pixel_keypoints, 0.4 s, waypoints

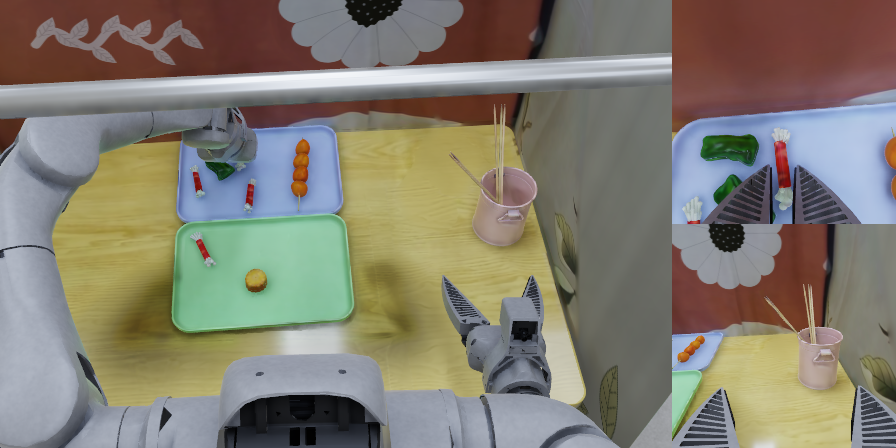R 227 90 1156, -1 -54 84, 100 0 2, 119. L -185 -132 1474, 2 8 100, 100 2 -2, 20. Camera 1149, 0 -58 -81

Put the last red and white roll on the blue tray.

L391370470409388473390389472
